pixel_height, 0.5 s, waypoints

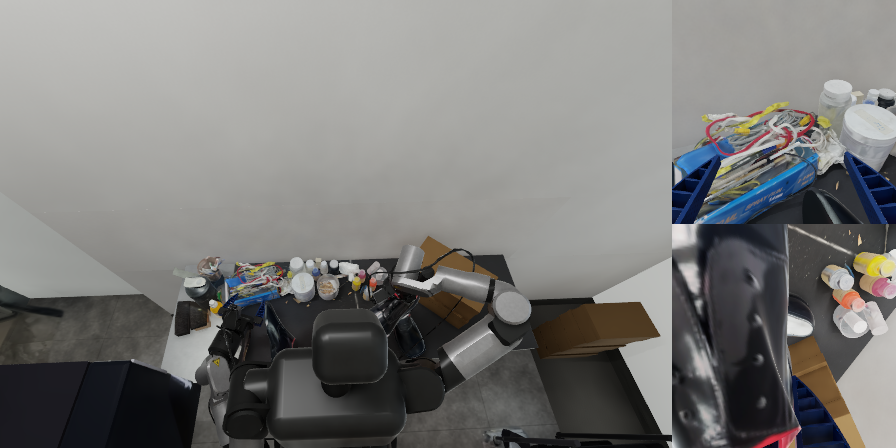R 240 1079 414, 8 99 13, -46 -7 89, 9. L -318 1157 412, 24 26 93, 97 0 -25, 102. Camera 1352, 1 84 55, 100 -1 0

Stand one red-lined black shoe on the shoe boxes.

R427270327508434500491
